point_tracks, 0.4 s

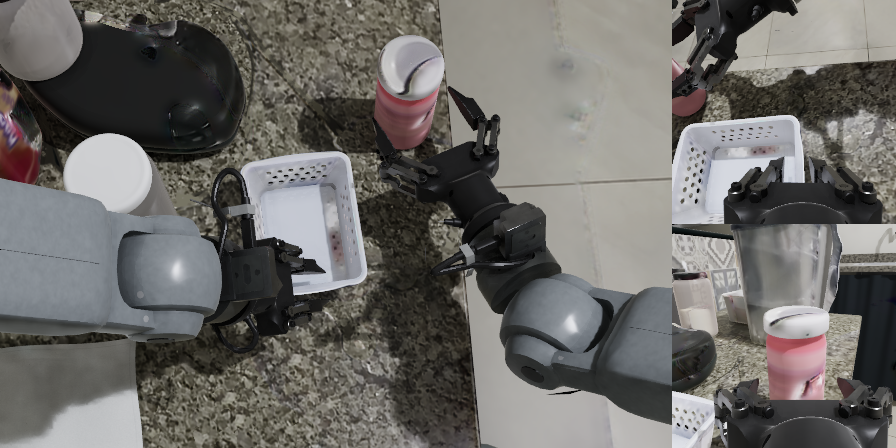R 82 -125 1094, -40 -73 56, 91 -39 14, 89. L -16 65 1070, 46 5 89, 13 98 -13, 29. Camera 1072, 0 -32 -95
0: (465.3, 186.2, 1.027)
1: (366.5, 126.0, 1.087)
2: (458.7, 87.6, 1.102)
10: (260.0, 286.9, 0.964)
11: (323.5, 310.2, 1.067)
12: (317.2, 263.3, 1.074)

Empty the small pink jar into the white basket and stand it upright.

0: (452.0, 169.3, 1.042)
1: (355.2, 110.9, 1.102)
2: (446.3, 73.2, 1.117)
10: (259.8, 287.3, 0.964)
11: (323.3, 310.7, 1.067)
12: (317.0, 263.6, 1.074)
